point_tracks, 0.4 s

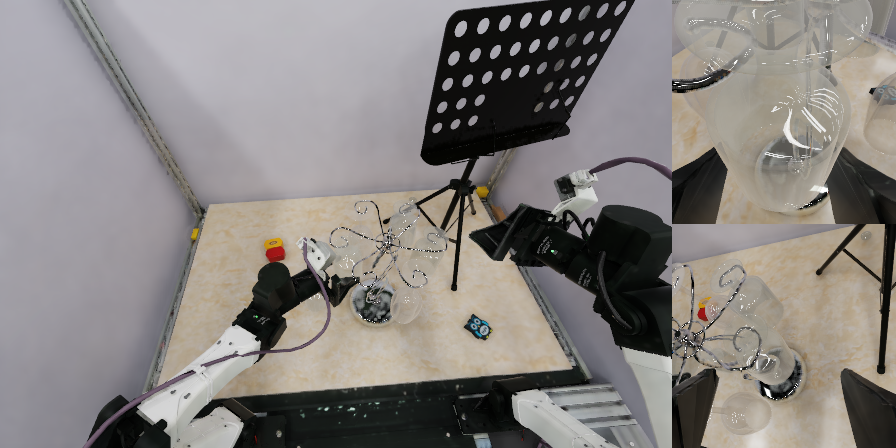R 304 21 550, -33 -47 82, 90 10 43, 86. L 25 104 674, 82 -43 37, 57 61 -55, 67. Camera 845, -2 -64 -77
0: (554.1, 273.5, 0.453)
1: (475.5, 232.5, 0.528)
2: (512.1, 237.3, 0.573)
10: (302.3, 295.2, 0.630)
11: (357.9, 281.8, 0.650)
12: (336.1, 256.0, 0.698)

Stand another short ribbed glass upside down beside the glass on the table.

0: (554.2, 273.5, 0.453)
1: (475.5, 232.4, 0.528)
2: (512.2, 237.2, 0.573)
10: (285.5, 293.8, 0.616)
11: (342.3, 283.9, 0.638)
12: (327.1, 259.9, 0.678)
